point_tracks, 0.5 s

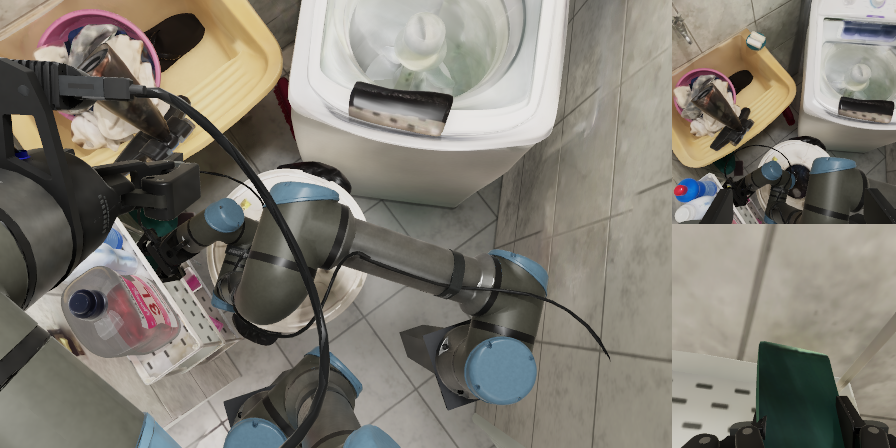R -474 108 1317, -79 42 45, -54 -82 -18, 48. L -178 -52 455, 1 -34 94, 100 4 0, 87. Camera 1970, 0 -16 -99
0: (174.7, 248.4, 1.263)
1: (151.2, 279.0, 1.323)
2: (134.6, 256.7, 1.311)
10: (53.9, 206.0, 0.342)
11: (188.9, 164.6, 0.455)
12: (63.0, 160.0, 0.455)

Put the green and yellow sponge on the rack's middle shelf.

0: (172.2, 253.2, 1.272)
1: (149.4, 274.1, 1.344)
2: (142.0, 265.0, 1.338)
10: (53.9, 206.1, 0.342)
11: (189.0, 164.8, 0.455)
12: (63.0, 160.0, 0.455)
